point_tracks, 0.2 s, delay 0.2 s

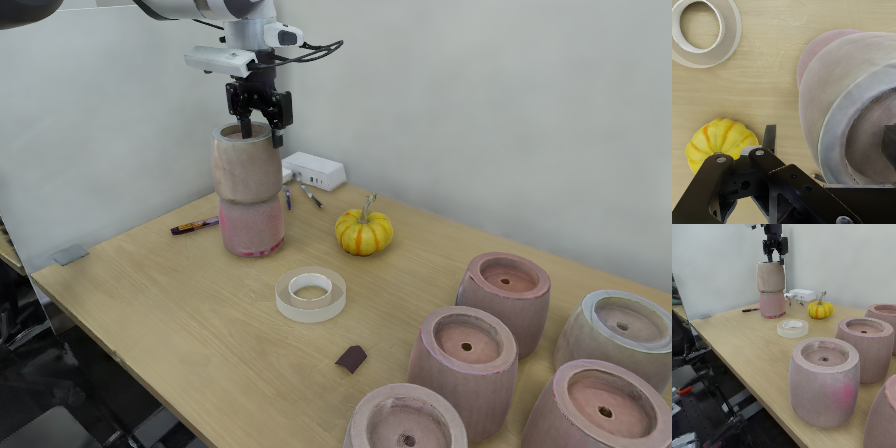R -141 -159 833, 0 85 52, -81 -30 51, 77. Camera 556, 0 -85 -52
0: (256.0, 76.1, 0.771)
1: (281.0, 146.2, 0.809)
2: (244.5, 135.7, 0.858)

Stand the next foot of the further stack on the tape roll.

0: (256.5, 74.3, 0.769)
1: (281.6, 144.6, 0.807)
2: (245.1, 134.2, 0.856)
